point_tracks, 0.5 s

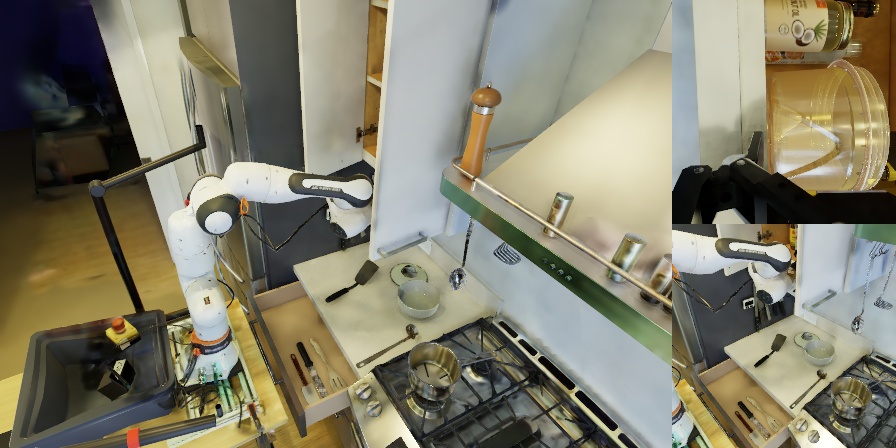R 263 -149 1385, 75 -50 45, -11 -75 -65, 88. Camera 1290, 0 -81 -59
0: (387.4, 197.5, 1.332)
1: (410.8, 194.0, 1.421)
2: (411.2, 168.6, 1.350)

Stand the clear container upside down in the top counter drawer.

0: (387.9, 197.8, 1.332)
1: (411.2, 194.2, 1.420)
2: (411.9, 169.1, 1.350)
